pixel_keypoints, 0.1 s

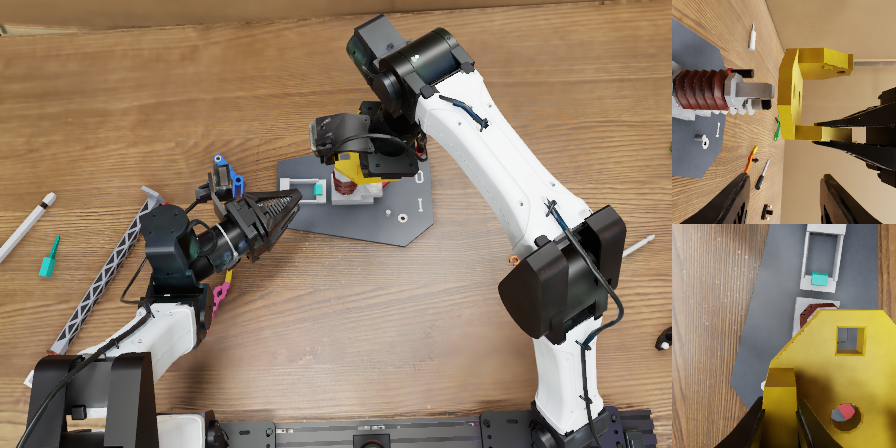R 48 -79 793, -21 34 91, -10 -94 33, 14. L -64 -30 801, 80 -51 32, 13 -38 -92, 37. Camera 900, -4 -33 -94

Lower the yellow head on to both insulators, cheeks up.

R560362506534434508534414502 L383534500456457503454480497
